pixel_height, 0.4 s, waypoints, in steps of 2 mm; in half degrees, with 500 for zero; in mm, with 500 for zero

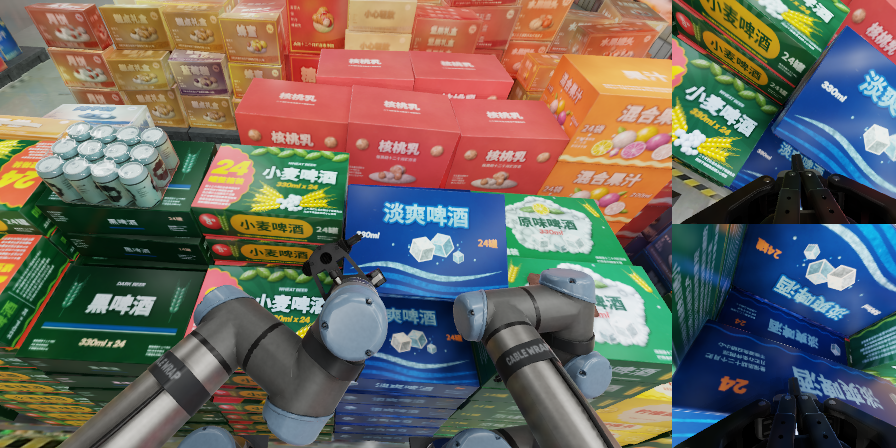R 329 737 407, -26 63 73, -90 11 -42, 0. L 49 587 361, 7 78 62, 83 -39 40, 0. Camera 1857, 2 74 67, 100 -2 0

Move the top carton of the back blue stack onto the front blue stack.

R463306560500500500501 L354301618508505508500
